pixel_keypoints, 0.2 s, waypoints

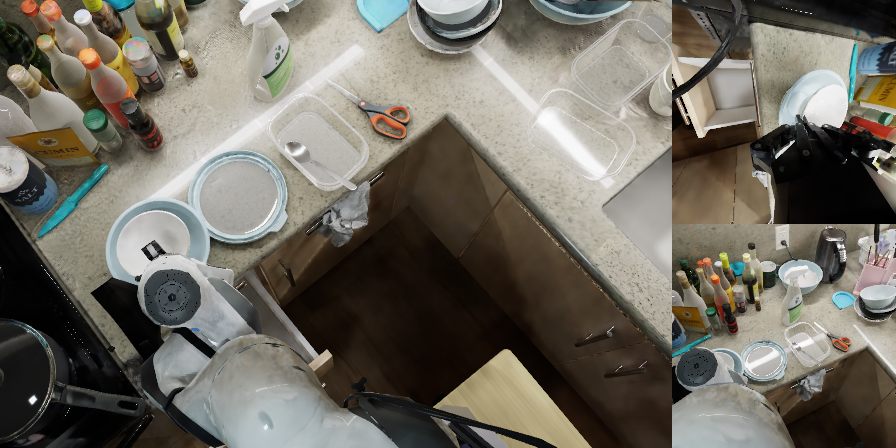R -283 82 1176, -24 -2 97, -58 -80 -16, 4. Camera 1258, 0 -28 -96

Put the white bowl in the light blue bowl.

R338579514342575513335562513
